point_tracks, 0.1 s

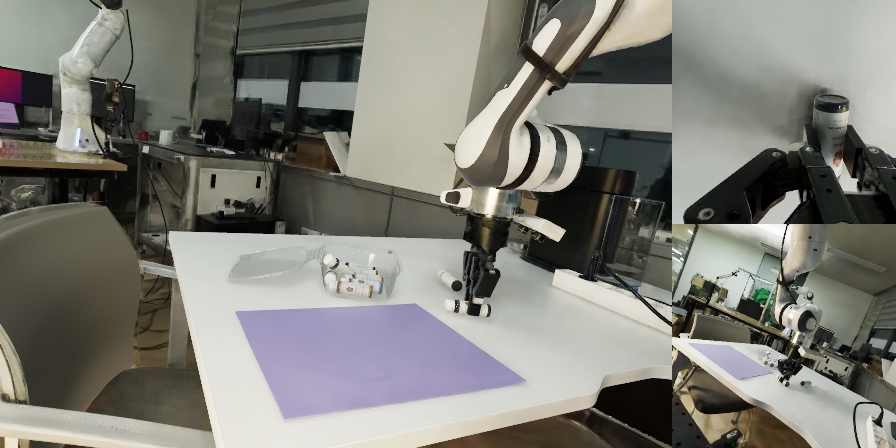R 244 146 764, -13 97 19, -5 19 -98, 23. Camera 275, 13 -97 -19
0: (484.8, 240.9, 0.741)
1: (468.8, 301.1, 0.785)
2: (475.2, 310.2, 0.743)

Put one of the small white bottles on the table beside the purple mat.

0: (484.7, 241.0, 0.741)
1: (469.9, 302.7, 0.777)
2: (473.9, 308.4, 0.751)
